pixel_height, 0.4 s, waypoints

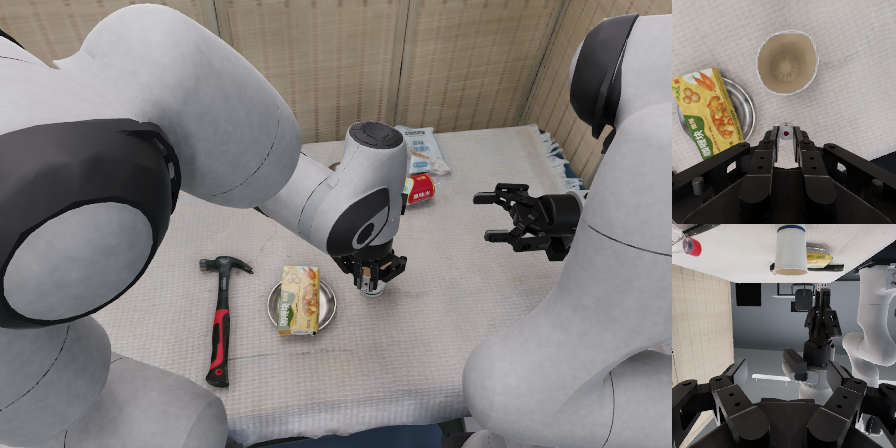R 267 626 565, -100 0 -3, 3 0 -100, 80. L 59 702 479, 2 100 1, 96 -1 -27, 15. Camera 835, 1 75 66, 100 -1 0

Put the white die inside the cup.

R484217209500500500501 L373254138499501502486
